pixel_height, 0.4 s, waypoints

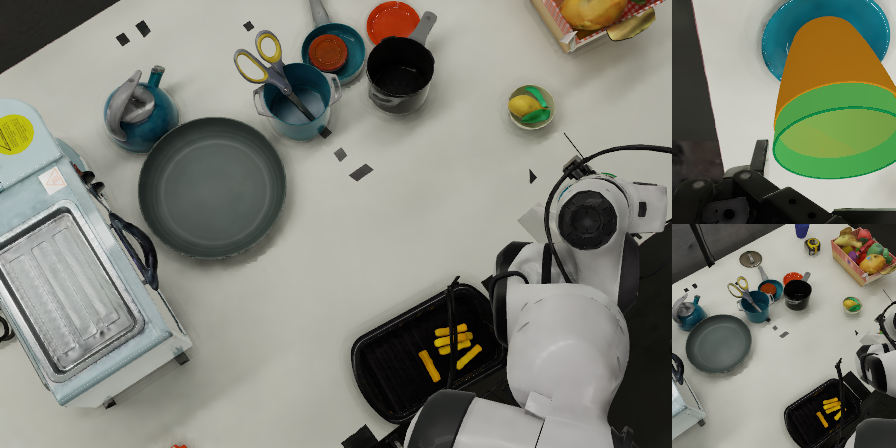R 432 1181 338, 39 85 35, -66 -1 75, 87. Camera 1281, 0 97 23, 100 0 0

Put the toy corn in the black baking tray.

R607192120500500500501
